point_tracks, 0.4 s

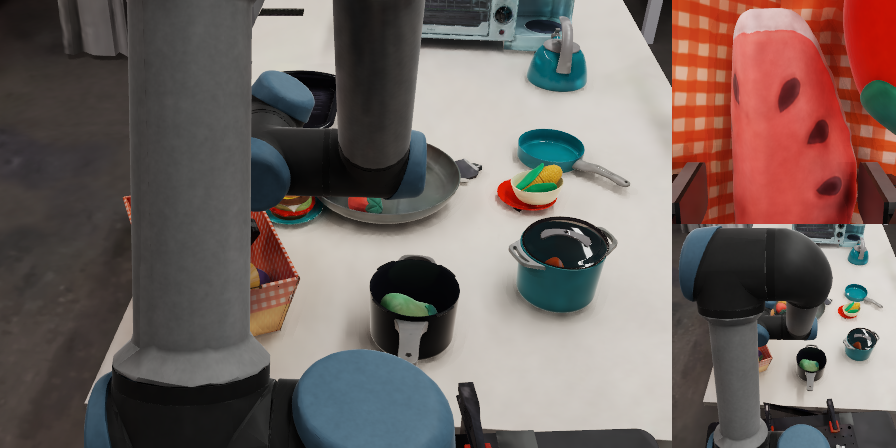R -203 57 1112, -49 73 48, 80 16 58, 61. Camera 737, 0 -82 -57
0: (223.8, 200.2, 1.055)
1: (157.9, 261.9, 1.089)
2: (212.5, 269.9, 1.136)

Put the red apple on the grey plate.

0: (222.2, 178.4, 1.037)
1: (155.8, 241.6, 1.073)
2: (211.7, 250.5, 1.119)
